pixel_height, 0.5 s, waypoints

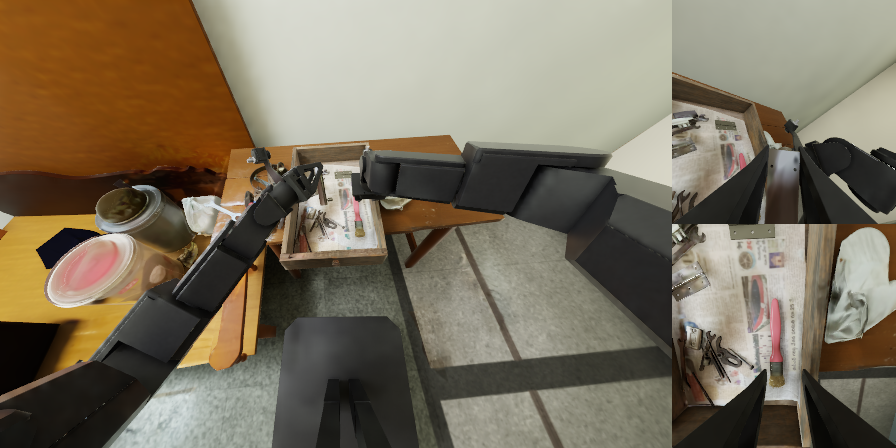R 89 460 367, -1 98 21, 100 0 5, 39. L -52 320 344, 60 1 80, 57 -71 -42, 30. Base. Camera 574, -1 86 51, 100 1 0

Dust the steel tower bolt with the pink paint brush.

R363200100496500500499 L311152324524524446470 B500500500
